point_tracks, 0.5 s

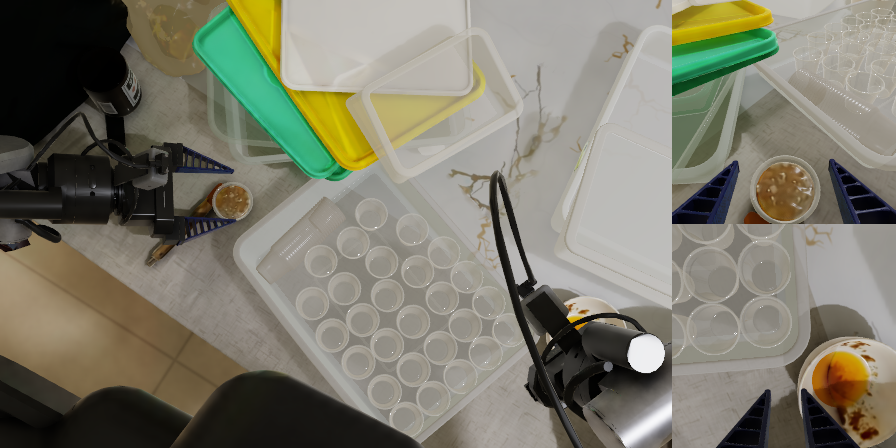R 270 162 970, -12 -2 99, 80 -59 9, 24. L -147 -38 1047, 94 1 35, 7 97 -23, 69. Camera 1065, 0 -23 -97
0: (594.1, 372.9, 0.851)
1: (537.0, 363.5, 0.968)
2: (564.0, 342.4, 0.972)
10: (137.4, 193.2, 1.005)
11: (229.4, 227.5, 1.037)
12: (226.8, 164.4, 1.057)

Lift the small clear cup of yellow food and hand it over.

0: (551.7, 332.9, 0.823)
1: (493.4, 334.6, 0.937)
2: (526.7, 315.3, 0.945)
10: (137.2, 193.2, 1.005)
11: (229.2, 228.0, 1.037)
12: (226.6, 164.1, 1.057)
